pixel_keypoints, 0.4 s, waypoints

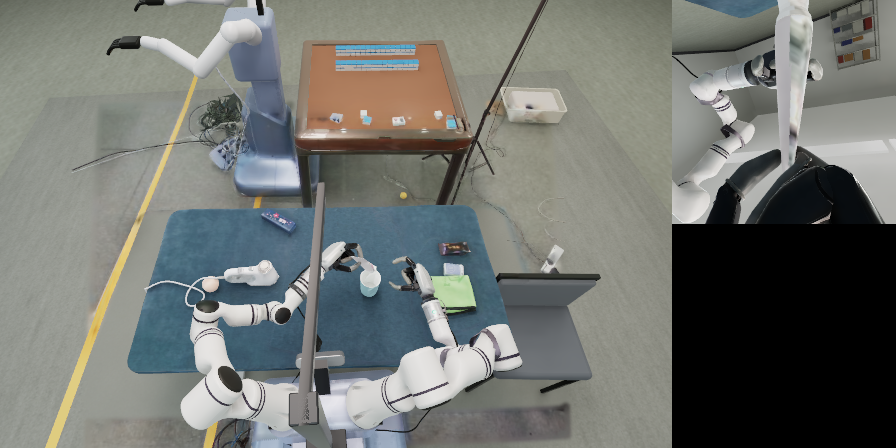R 197 167 1220, -97 -20 16, 24 -93 27, 62, tips -20 84 132, -31 136 146, -28 70 86, -43 79 73, -62 80 69. L 83 123 1167, 97 20 -16, 24 -92 30, 5, tips 14 99 106, 42 106 137, 33 79 77, 44 85 63, 57 82 49. Camera 1310, -1 -56 -83

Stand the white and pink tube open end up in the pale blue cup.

R586582507548586502553555500 L490544500525553499524560501t500500501i500500500
